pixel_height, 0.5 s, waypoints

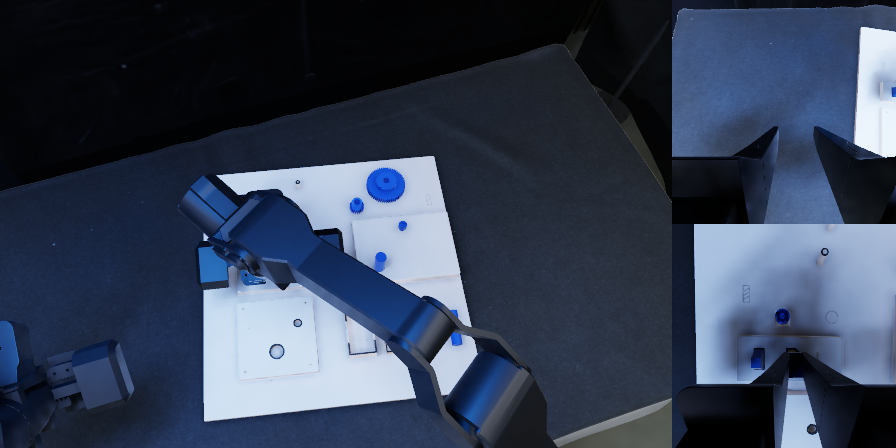R -84 727 298, -3 95 31, 99 0 11, 9. L -308 614 125, -17 83 54, 95 0 30, 32. Camera 771, 0 90 44, 100 0 0

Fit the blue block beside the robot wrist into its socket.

R275264040500500501494 L052373157499500500499
